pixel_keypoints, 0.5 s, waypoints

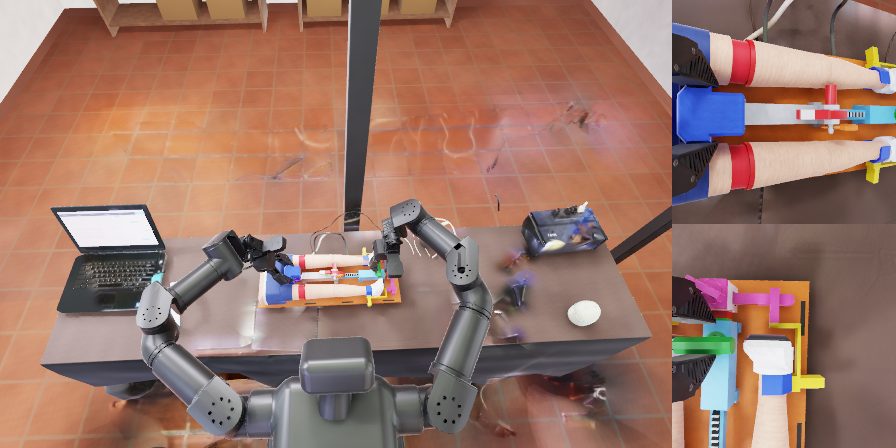R 166 165 1359, -1 53 85, -100 6 -5, 29. L -172 182 1349, 50 44 75, 5 85 -52, 52. Camera 1339, 0 -54 -84

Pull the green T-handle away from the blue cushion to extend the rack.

R548544501550566501540567502 L433556501453585504453562499
